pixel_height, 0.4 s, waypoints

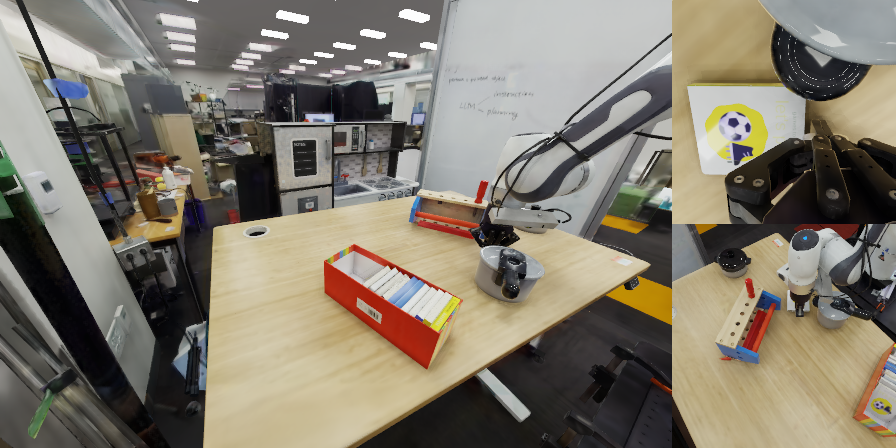R 464 392 582, 0 100 -2, -97 1 22, 2. Camera 406, 1 45 89, 100 -2 0

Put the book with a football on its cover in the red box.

R508259017502489500501
